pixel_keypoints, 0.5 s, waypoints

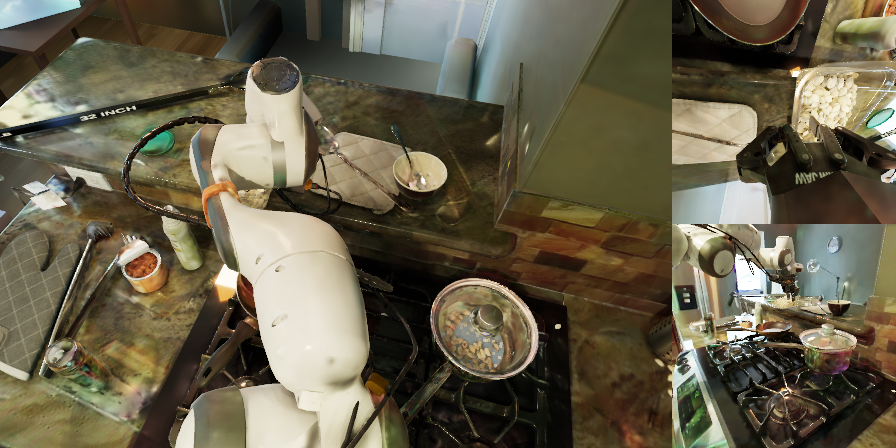R -138 -121 919, -16 24 96, -97 -21 -11, 36. Camera 896, 1 -60 -80

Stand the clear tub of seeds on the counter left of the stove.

R439378501443413500434411504
